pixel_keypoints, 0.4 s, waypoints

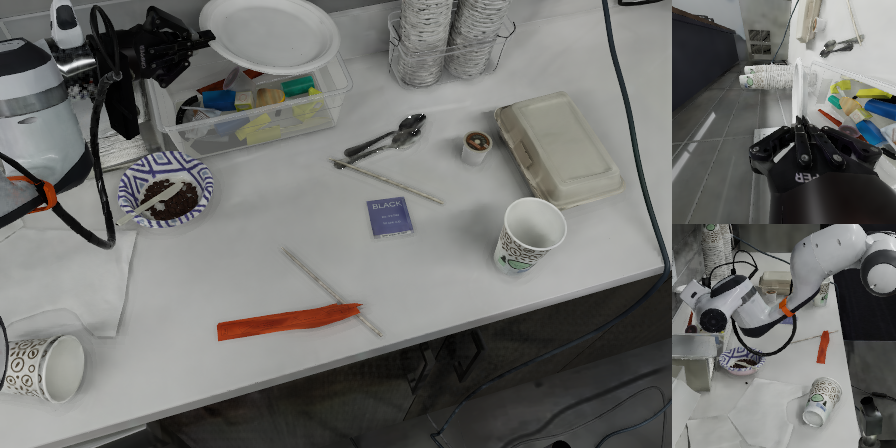R -197 -280 858, 83 -35 43, -17 59 79, 4. Camera 804, 2 -52 -85

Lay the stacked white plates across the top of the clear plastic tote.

R296249501373214506373231501
